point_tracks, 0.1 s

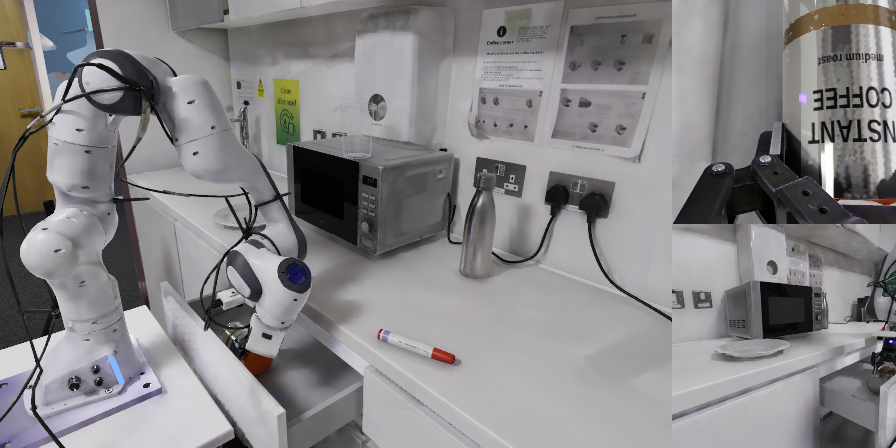R -199 304 1010, -37 63 69, 76 -22 61, 73. Camera 483, 0 -94 -35
0: (265.1, 328.7, 0.928)
1: (234.6, 359.9, 0.982)
2: (268.8, 344.0, 1.038)

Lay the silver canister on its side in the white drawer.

0: (264.9, 329.1, 0.926)
1: (231.3, 361.6, 0.976)
2: (271.2, 343.2, 1.042)
